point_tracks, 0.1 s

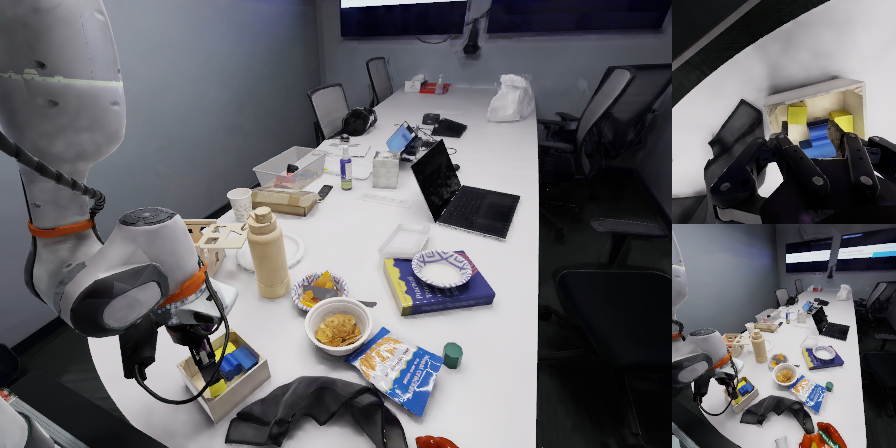R -244 279 633, 4 85 53, -55 -42 72, 52. Camera 645, -5 -85 -53
0: (192.3, 326.5, 0.569)
1: (214.6, 383.7, 0.607)
2: (204.3, 356.0, 0.659)

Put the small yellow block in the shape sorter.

0: (194.7, 330.9, 0.576)
1: (217.0, 387.1, 0.614)
2: (206.5, 359.6, 0.665)
